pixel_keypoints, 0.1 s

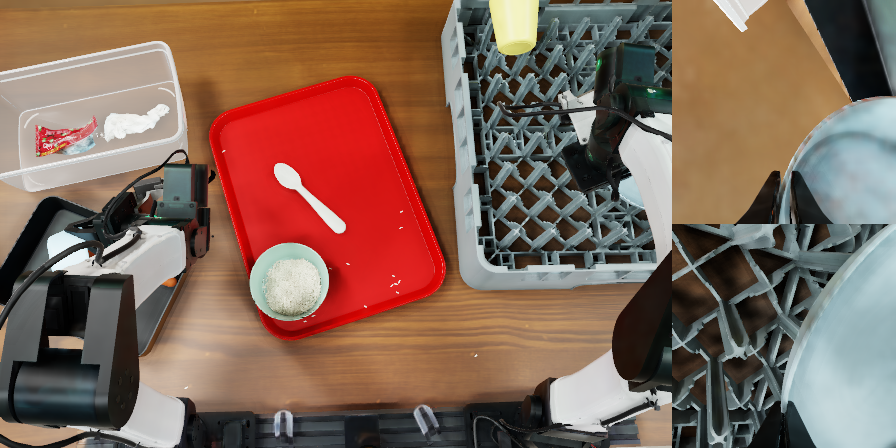R 387 -77 825, 33 17 93, 89 -38 -25, 3. L -370 9 806, -98 -5 21, 8 80 59, 7. Camera 891, -1 -30 -95

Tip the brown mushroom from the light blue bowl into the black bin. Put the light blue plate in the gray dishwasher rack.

R776387496760427496772420497 L317525497241528489237511495
